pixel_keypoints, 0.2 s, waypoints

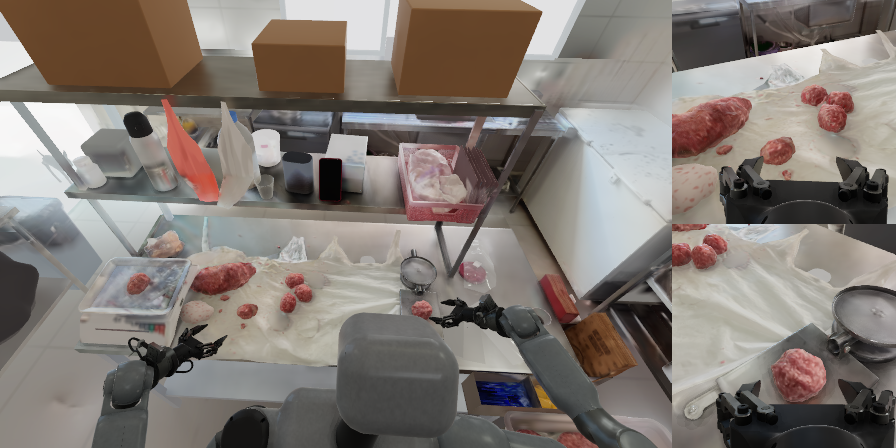R 379 327 1133, -53 14 83, 68 -52 52, 88. L -394 352 984, 36 -13 92, 90 33 -30, 83. Camera 1145, 1 -70 -72

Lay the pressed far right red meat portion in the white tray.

R628635500591645497607614502 L351688500394671498368649501
